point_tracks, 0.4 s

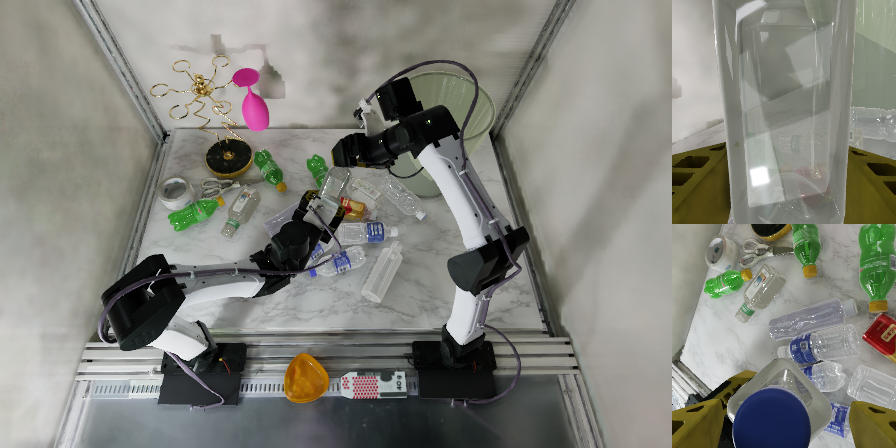R 26 -139 820, -63 15 76, 76 -7 64, 62. L -20 -58 874, 39 -75 53, 88 48 4, 50. Camera 965, 1 -50 -87
0: (387.3, 145.0, 0.728)
1: (333.7, 161.1, 0.793)
2: (361.1, 162.4, 0.846)
10: (305.9, 238.6, 0.811)
11: (340.5, 206.7, 0.876)
12: (314.8, 192.6, 0.873)

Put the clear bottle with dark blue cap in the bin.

0: (386.4, 143.2, 0.724)
1: (332.2, 157.7, 0.789)
2: (359.6, 159.5, 0.842)
10: (305.8, 238.7, 0.812)
11: (337.3, 205.3, 0.877)
12: (317.9, 194.6, 0.875)
